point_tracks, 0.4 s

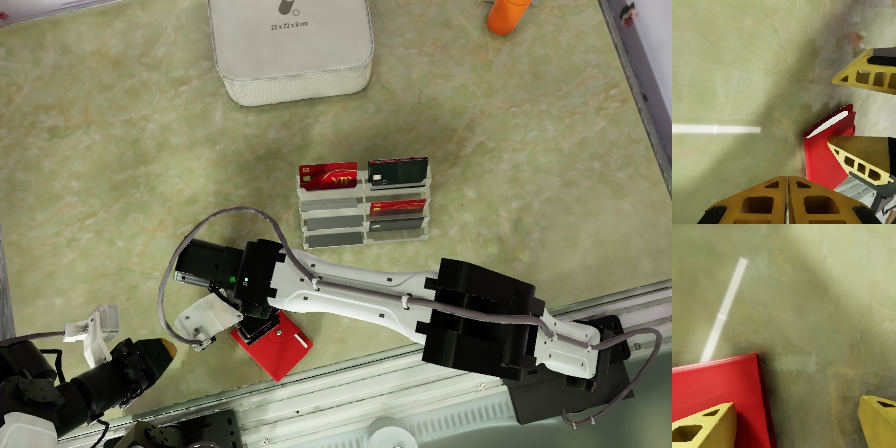R -155 135 771, -33 41 85, -61 -78 14, 61. L -244 185 721, 54 -25 81, 61 -54 -58, 0. Camera 808, 0 -17 -99
0: (250.8, 286.9, 0.669)
1: (252.1, 331.2, 0.766)
2: (221.9, 289.8, 0.777)
10: (91.9, 393.9, 0.624)
11: (171.7, 347.9, 0.715)
12: (166.0, 353.3, 0.727)

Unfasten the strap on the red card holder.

0: (290.9, 281.1, 0.644)
1: (289.1, 331.1, 0.737)
2: (253.7, 290.2, 0.749)
10: (92.1, 394.0, 0.624)
11: (171.9, 348.0, 0.715)
12: (166.1, 353.5, 0.727)
